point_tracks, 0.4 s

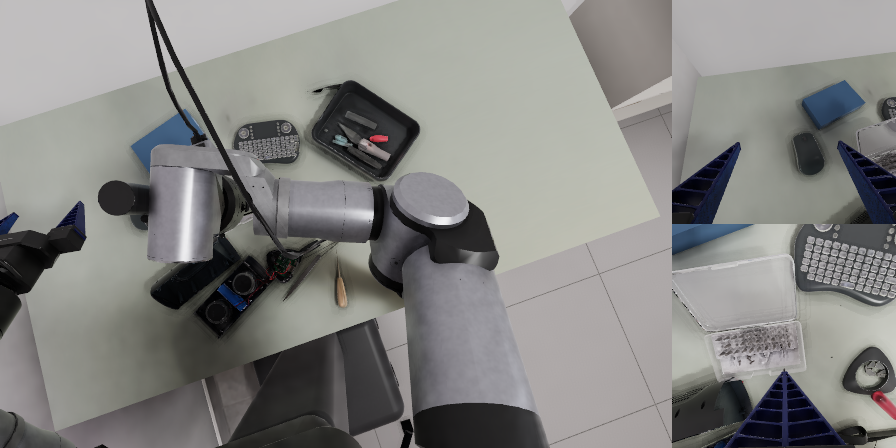R -185 -35 639, -10 -10 99, 93 -35 6, 1. L -454 -19 510, -13 -72 69, 99 -17 0, 103. Camera 702, 0 -11 -99
0: (227.1, 209.6, 0.521)
1: (235.9, 208.1, 0.639)
2: (246.1, 204.3, 0.640)
10: (0.4, 275.2, 0.428)
11: (84.0, 205.1, 0.511)
12: (5.7, 218.5, 0.510)

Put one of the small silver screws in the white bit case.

0: (226.7, 216.3, 0.540)
1: (235.5, 213.0, 0.658)
2: (244.7, 208.8, 0.659)
